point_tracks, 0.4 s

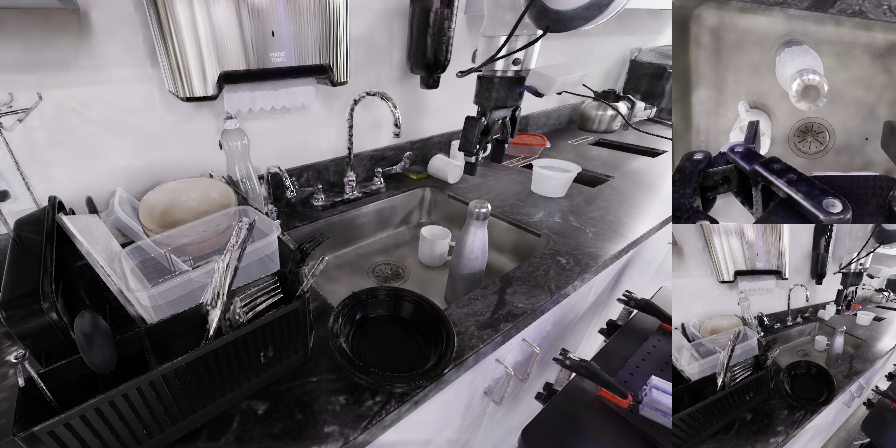R 274 -102 600, 4 86 50, -78 34 -53, 89. Camera 405, -3 -86 -50
0: (497.0, 101.3, 0.540)
1: (498.0, 162.3, 0.629)
2: (466.7, 176.8, 0.571)

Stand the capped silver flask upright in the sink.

0: (498.4, 102.3, 0.540)
1: (499.1, 163.7, 0.628)
2: (467.9, 177.8, 0.570)
